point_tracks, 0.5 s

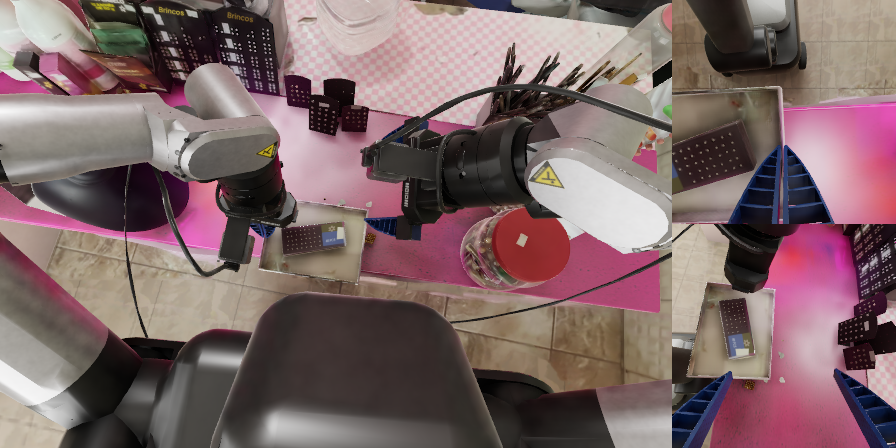R 62 -59 553, -58 2 81, 9 -99 8, 102. L -128 12 653, -5 48 88, -99 -15 3, 3. Camera 718, 0 -21 -98
0: (440.1, 175.8, 0.455)
1: (373.2, 225.1, 0.548)
2: (379.4, 146.7, 0.558)
10: (255.4, 193.9, 0.548)
11: (258.9, 229.7, 0.653)
12: (271.2, 231.6, 0.652)

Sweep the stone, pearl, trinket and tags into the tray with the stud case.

0: (381.5, 208.0, 0.506)
1: (340.0, 264.2, 0.590)
2: (330.7, 193.1, 0.615)
10: (255.5, 193.9, 0.548)
11: (259.7, 229.8, 0.653)
12: (270.6, 231.5, 0.652)
